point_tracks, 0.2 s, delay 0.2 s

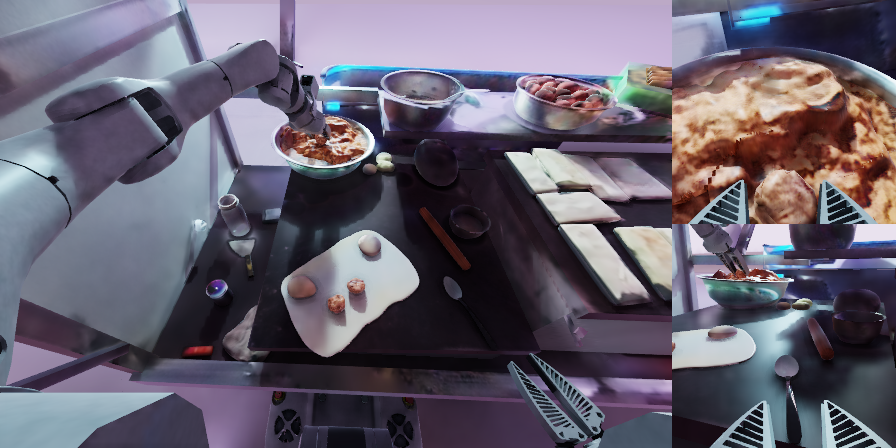R 354 267 458, -30 -57 77, 95 -24 19, 35. L -54 -304 845, 21 -1 98, 95 22 -20, 50. Base. Head 0 50. Camera 580, 0 -64 -77
0: (597.9, 449.2, 0.366)
1: (514.0, 372.6, 0.453)
2: (537.7, 362.2, 0.464)
10: (309.5, 121.6, 0.728)
11: (330.0, 137.0, 0.838)
12: (310.8, 133.9, 0.852)
base: (0.000, 0.000, 0.000)
head: (0.000, 0.878)

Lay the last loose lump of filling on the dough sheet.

0: (597.9, 449.3, 0.366)
1: (513.8, 372.7, 0.453)
2: (538.1, 362.1, 0.464)
10: (309.7, 123.0, 0.731)
11: (330.1, 138.2, 0.841)
12: (311.1, 135.0, 0.855)
